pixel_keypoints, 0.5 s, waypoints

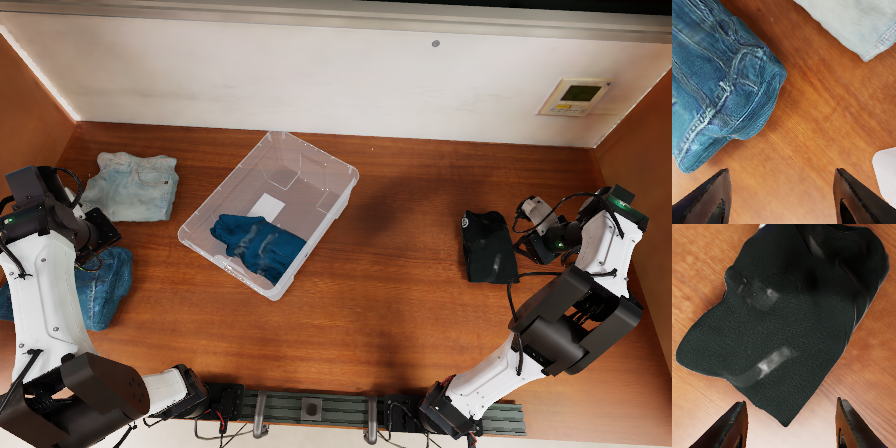R 430 45 836, -21 16 96, 83 -49 26, 40. L -465 37 714, -29 14 95, 74 -60 31, 50. Camera 893, 2 -45 -89

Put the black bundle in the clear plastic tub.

R696534612656563593675543594 L241518500280513499249543501
